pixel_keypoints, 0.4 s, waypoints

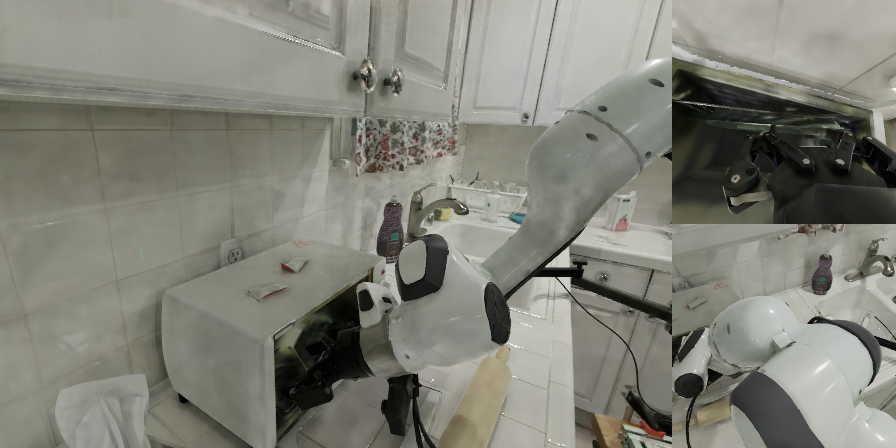R -66 246 576, -74 41 53, -36 41 -84, 88. Camera 471, 4 -96 -29

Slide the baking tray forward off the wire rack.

R533691489492680497464760491
